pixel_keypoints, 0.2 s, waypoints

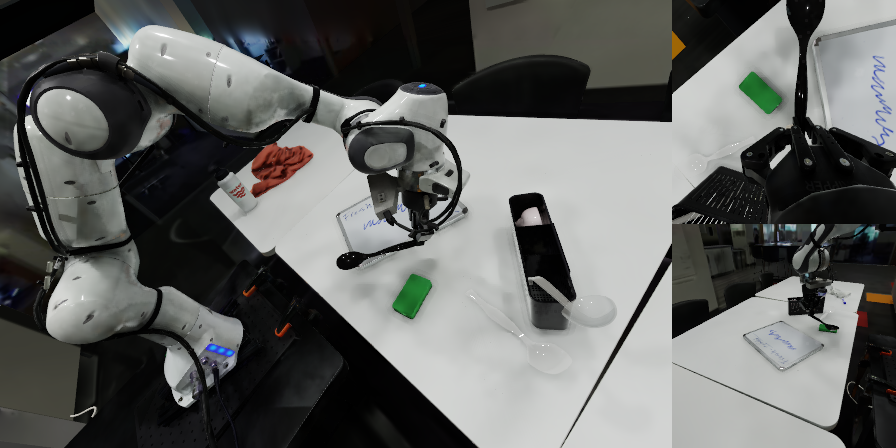R 200 35 656, 18 74 65, -3 -66 75, 17. Camera 620, -42 -66 -63

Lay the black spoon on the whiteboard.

R560465537561519560562510534
